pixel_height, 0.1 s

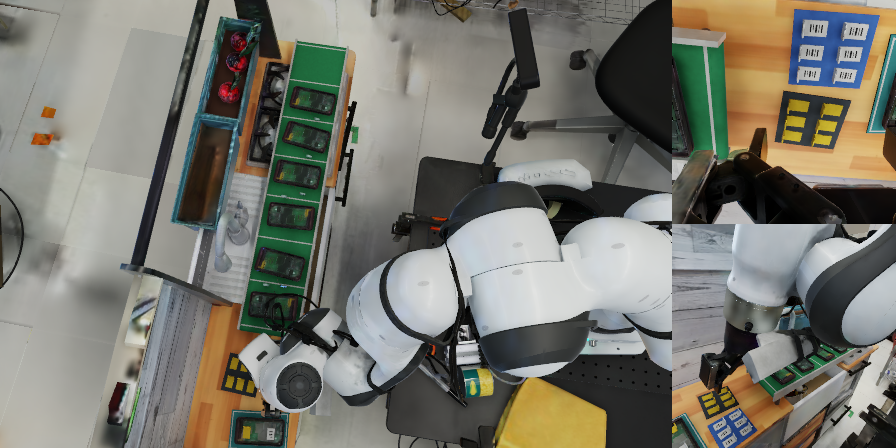R -141 1167 -34, -24 97 1, -5 0 -100, 85. Camera 1291, 0 97 25, 100 0 0

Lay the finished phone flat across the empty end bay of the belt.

R267404091500501500501
